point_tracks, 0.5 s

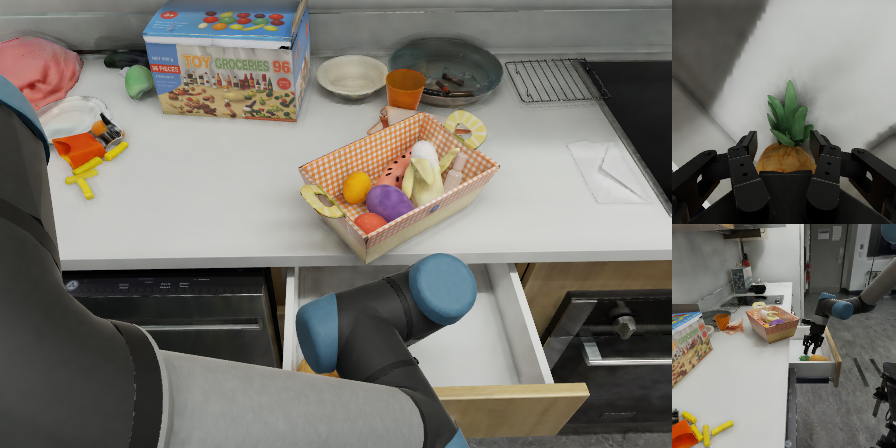R 47 187 802, -25 42 88, 61 77 -19, 54. Camera 822, 0 -67 -74
0: (391.5, 323.8, 0.697)
1: (351.1, 323.3, 0.809)
2: (380.2, 361.5, 0.795)

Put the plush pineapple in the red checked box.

0: (386.9, 327.0, 0.715)
1: (347.9, 326.2, 0.827)
2: (376.1, 363.4, 0.813)
